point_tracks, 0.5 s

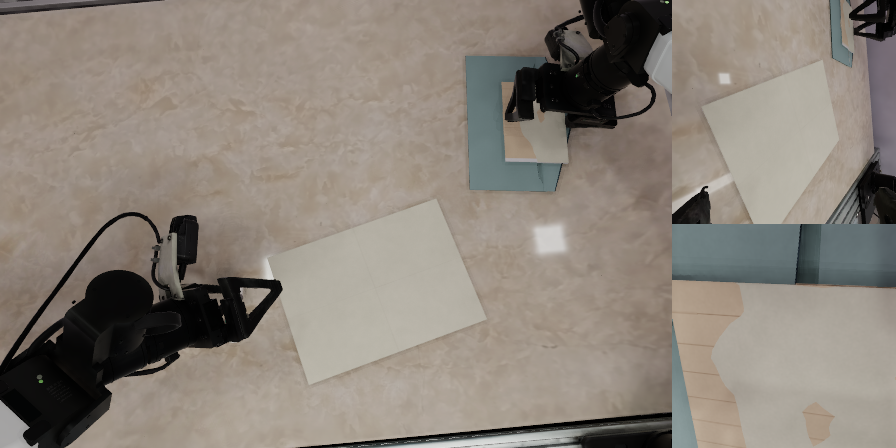R 300 -158 781, -20 21 96, 98 7 19, 95. L -104 83 647, 72 -27 64, 62 -15 -77, 93. Camera 752, -2 -25 -97
0: (596.2, 77.6, 0.666)
1: (505.6, 111.9, 0.770)
2: (576.8, 120.1, 0.792)
10: (157.4, 331.7, 0.570)
11: (275.1, 289.9, 0.604)
12: (228.2, 295.0, 0.690)

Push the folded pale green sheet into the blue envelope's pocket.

0: (586.6, 82.2, 0.676)
1: (505.2, 118.6, 0.788)
2: (580.5, 123.8, 0.796)
10: (157.3, 331.8, 0.570)
11: (275.1, 289.8, 0.603)
12: (228.2, 294.9, 0.690)
